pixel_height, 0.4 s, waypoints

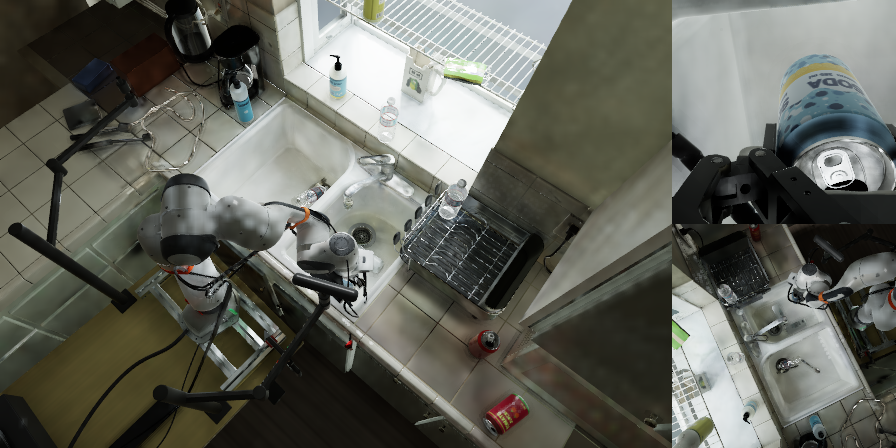R 43 1407 507, 8 99 9, -69 -1 72, 67. Camera 1376, 0 89 45, 100 0 0

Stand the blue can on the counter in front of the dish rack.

R347271003503500501499
